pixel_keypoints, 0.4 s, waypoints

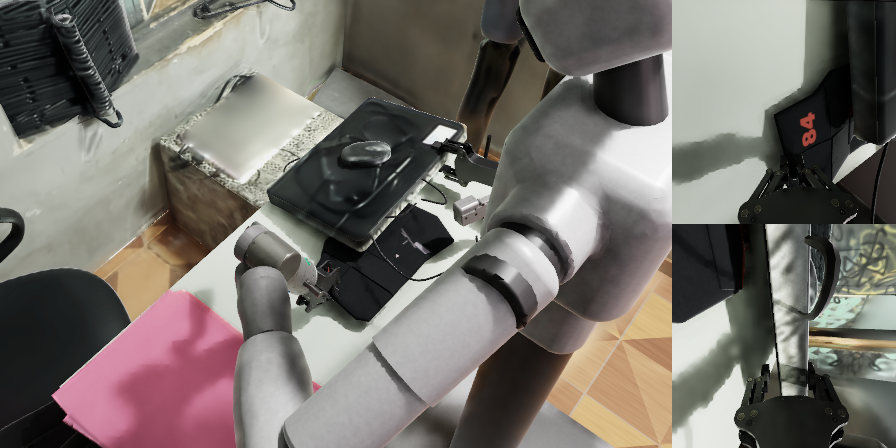R 202 -131 1299, -77 -33 55, -18 -72 -67, 45. L -10 118 1143, 33 28 90, 61 -79 2, 9. Camera 1002, 0 -62 -78

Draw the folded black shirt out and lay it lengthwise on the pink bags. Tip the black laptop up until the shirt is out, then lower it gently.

R657427500604416496601385504 L444617474478625476471640477
